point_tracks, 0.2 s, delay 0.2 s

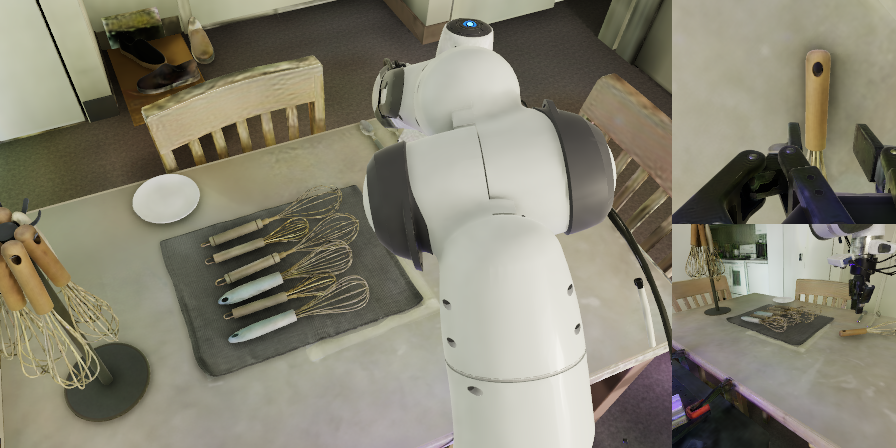R 207 -89 1165, 2 61 79, -87 -38 32, 41. Camera 958, 0 -63 -77
0: (448.8, 134.2, 1.071)
1: (455.5, 184.4, 1.156)
2: (426.8, 173.3, 1.175)

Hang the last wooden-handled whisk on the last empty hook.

0: (448.1, 134.8, 1.079)
1: (454.5, 184.4, 1.165)
2: (425.6, 173.6, 1.183)
